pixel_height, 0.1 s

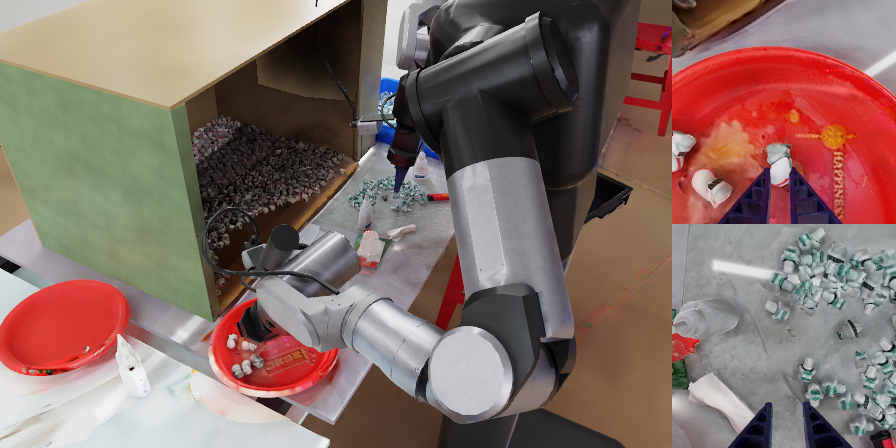R 128 673 985, -21 98 2, 31 5 95, 20. L -105 724 639, -27 82 50, 88 0 48, 13. Camera 747, 0 62 79, 100 0 0

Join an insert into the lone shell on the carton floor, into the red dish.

R399187069501507498499 L271330023500500500487
